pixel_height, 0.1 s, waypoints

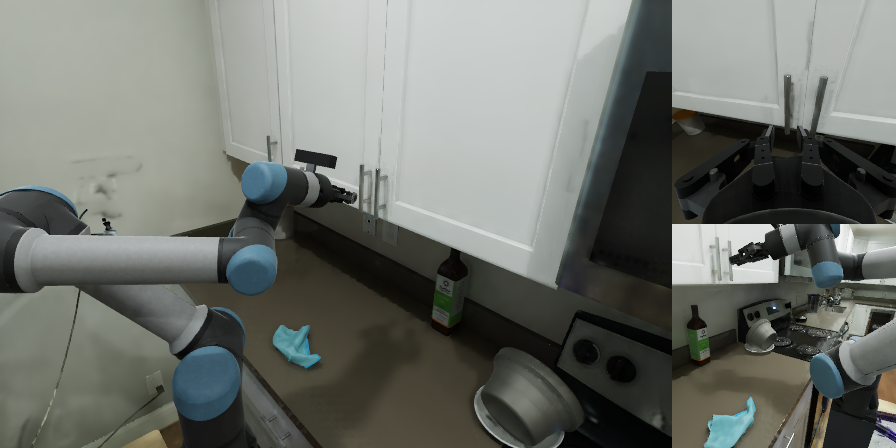R 20 305 876, 54 36 76, 82 1 -58, 33. Camera 828, 0 40 92, 100 0 0

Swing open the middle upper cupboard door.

R345195522501498498501
